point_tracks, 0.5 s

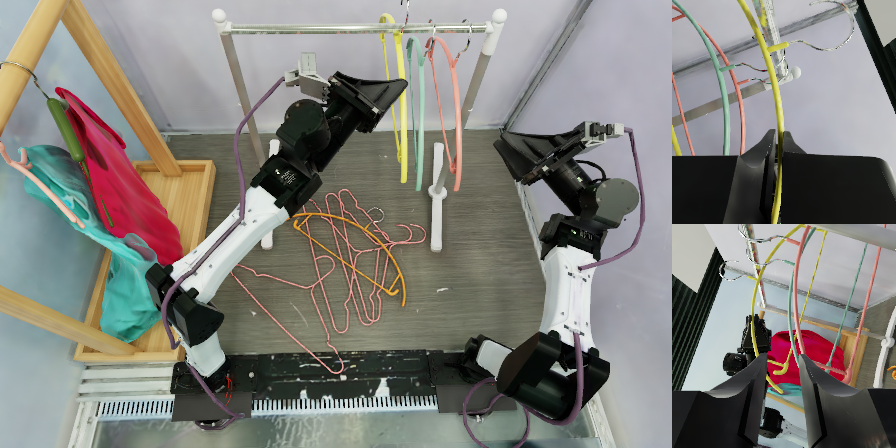R 302 -148 653, -59 -79 16, 5 16 99, 31. L 101 -232 611, 60 -79 15, 8 -12 -99, 6. Camera 947, 1 -46 -89
0: (552.0, 193.0, 0.634)
1: (511.9, 134.7, 0.628)
2: (500.2, 145.7, 0.678)
10: (354.0, 139.1, 0.593)
11: (398.5, 80.5, 0.598)
12: (394.8, 88.2, 0.624)

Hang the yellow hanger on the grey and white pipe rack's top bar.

0: (552.1, 193.0, 0.634)
1: (511.9, 134.6, 0.628)
2: (500.1, 145.8, 0.679)
10: (357.6, 143.3, 0.637)
11: (399.8, 90.6, 0.645)
12: (397.1, 96.0, 0.665)
